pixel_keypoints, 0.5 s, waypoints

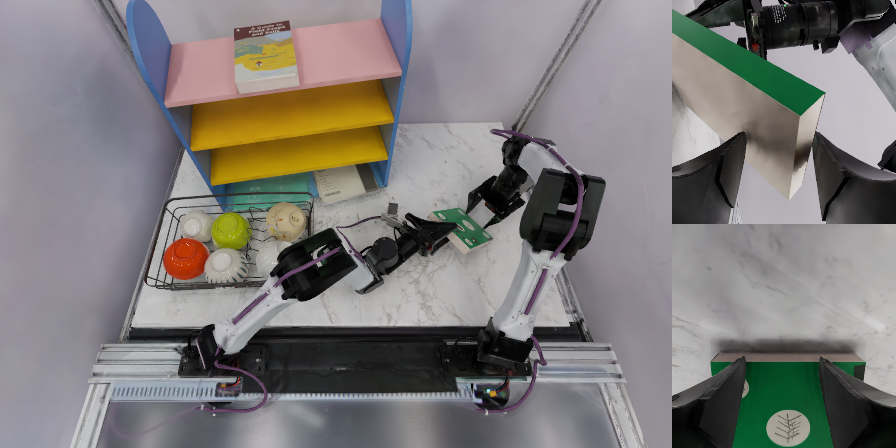R 408 -21 952, -3 53 85, 58 70 -42, 60. L 284 16 844, 79 -60 11, -18 -40 -90, 54. Camera 859, -3 -50 -87

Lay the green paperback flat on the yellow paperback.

R662451518636471520659502516 L574552491613501496609518496
